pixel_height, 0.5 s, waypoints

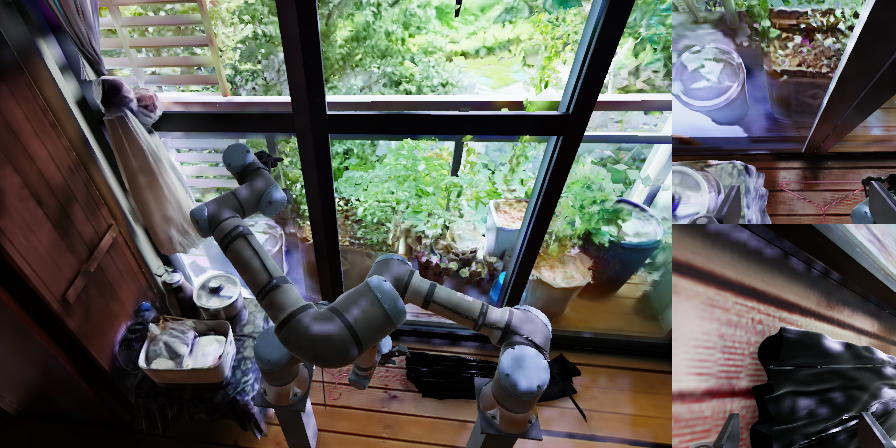R 169 1614 899, 70 70 14, 71 -70 0, 81. L -256 793 981, 8 89 45, 99 -2 -14, 88. Camera 1703, -5 67 74, 100 7 0

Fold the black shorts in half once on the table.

R407365036500500500471
